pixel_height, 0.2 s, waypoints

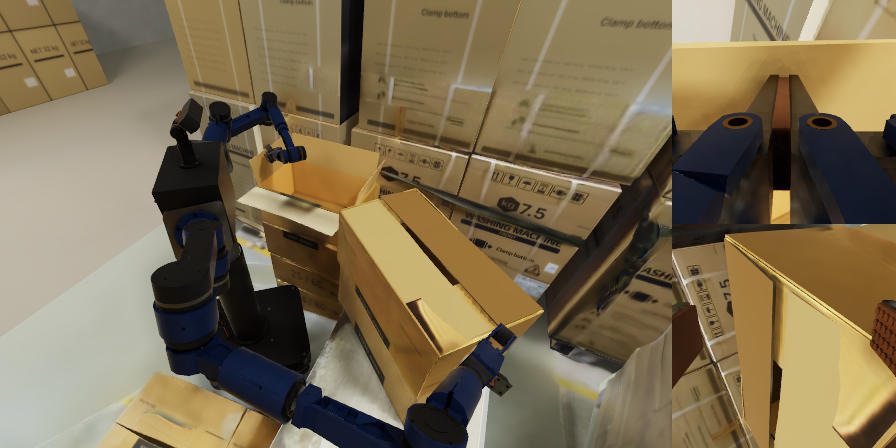R 293 566 285, 58 58 57, -52 80 -30, 74. L -355 790 1462, -40 40 82, 79 -30 53, 0. Camera 1150, 0 66 75, 100 0 0

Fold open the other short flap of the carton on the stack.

R487346582500499500501 L266153359501499501500
